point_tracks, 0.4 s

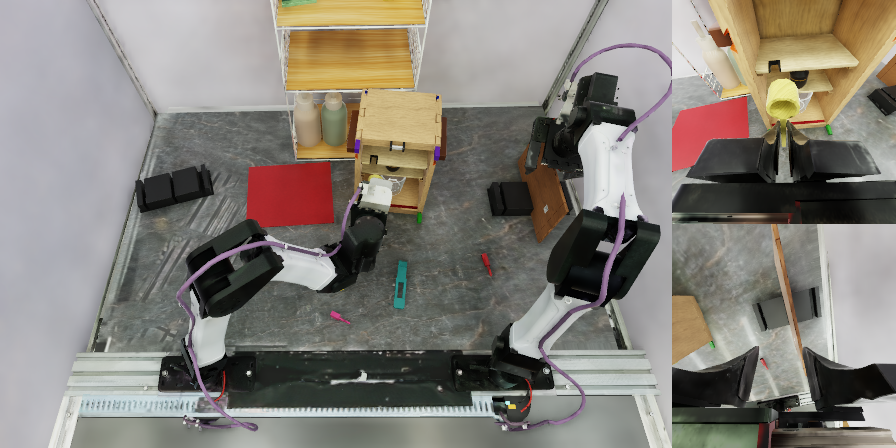R 452 -117 946, 14 4 99, 97 19 -14, 70. L 82 -55 987, 19 -81 56, 98 17 -8, 8. Camera 955, -3 -50 -87
0: (568.9, 159.0, 0.827)
1: (525.7, 165.6, 0.952)
2: (569.4, 173.0, 0.939)
10: (364.4, 244.0, 0.919)
11: (378.9, 200.4, 0.985)
12: (366.4, 198.2, 0.988)

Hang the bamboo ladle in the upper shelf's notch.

0: (569.0, 159.0, 0.827)
1: (525.6, 165.6, 0.952)
2: (569.6, 173.1, 0.939)
10: (366.3, 230.1, 0.921)
11: (376.6, 184.2, 0.981)
12: (367.6, 183.3, 0.982)
